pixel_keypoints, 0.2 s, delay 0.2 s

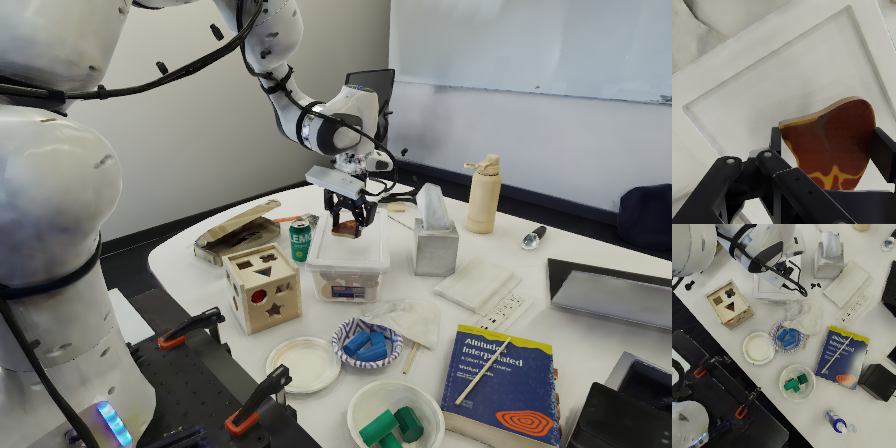R 27 15 988, -7 86 50, -81 -34 48, 65. Camera 622, -2 -90 -44

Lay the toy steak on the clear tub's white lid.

R518460518521528525507518505
